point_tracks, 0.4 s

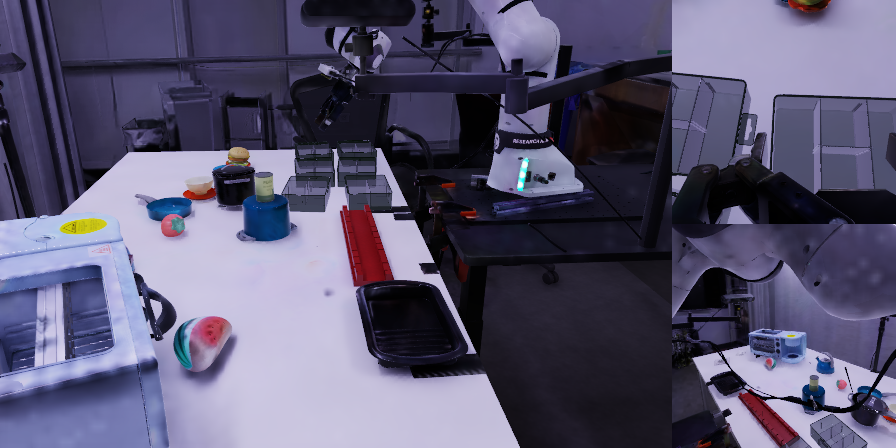R -57 -312 1825, -59 78 20, -20 -38 90, 88. Camera 534, 0 -92 -38
0: (340.5, 96.2, 1.800)
1: (321.4, 131.0, 1.776)
2: (315.6, 123.3, 1.873)

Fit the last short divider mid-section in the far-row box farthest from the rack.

0: (336.2, 53.7, 1.664)
1: (330.5, 97.4, 1.656)
2: (325.6, 91.5, 1.754)
